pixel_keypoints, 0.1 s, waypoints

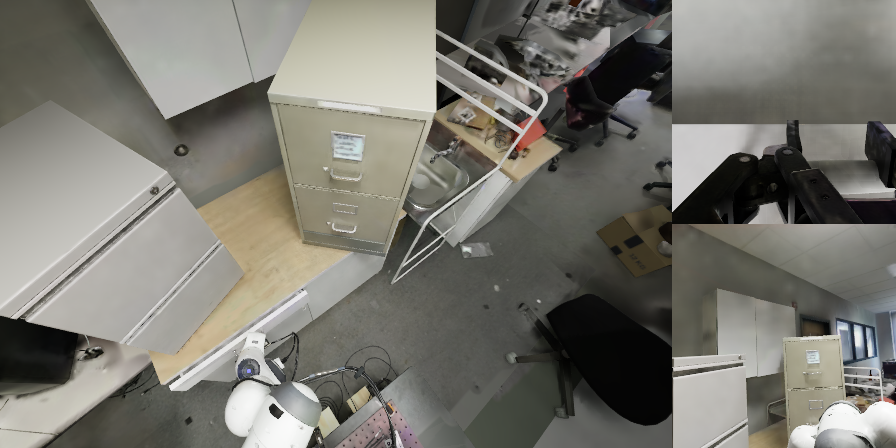R -342 517 1181, -23 21 95, -80 51 -31, 44. Camera 1178, 0 -51 -86

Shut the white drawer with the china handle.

R412679527419665522408677526
